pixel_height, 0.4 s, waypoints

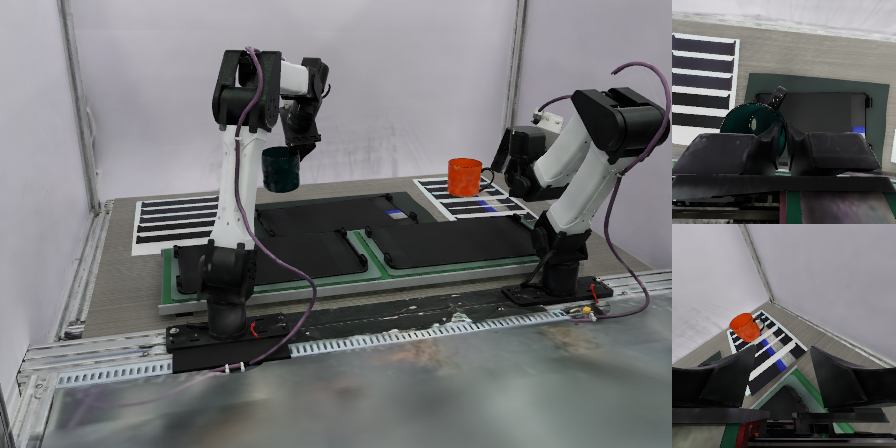R 431 413 1354, 41 0 91, 88 27 -40, 88. L -94 396 1406, -24 65 72, 95 -2 33, 7. Camera 565, 0 38 93, 100 0 0

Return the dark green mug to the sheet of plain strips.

R527168152500500500500 L232150159497501502493
